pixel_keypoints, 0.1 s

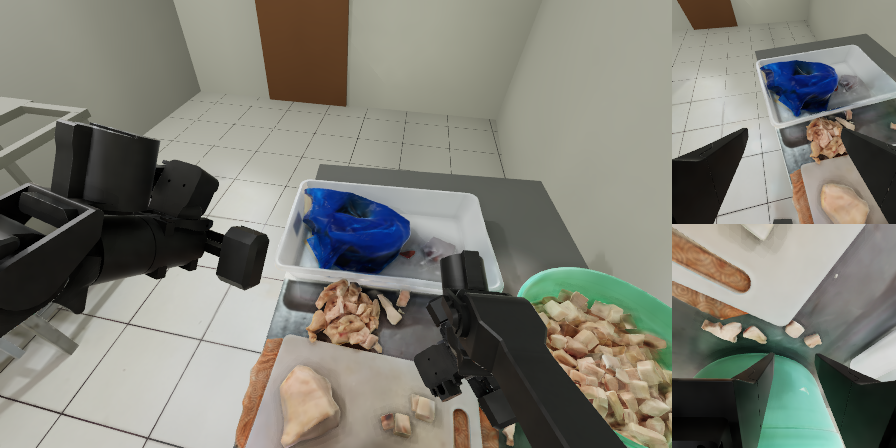R 234 226 514, 39 51 77, -31 -71 63, 38. L -144 14 428, 33 -5 94, 91 28 -30, 86. Camera 605, 0 -71 -71

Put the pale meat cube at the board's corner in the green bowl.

R632683549649733534626681540 L321529500
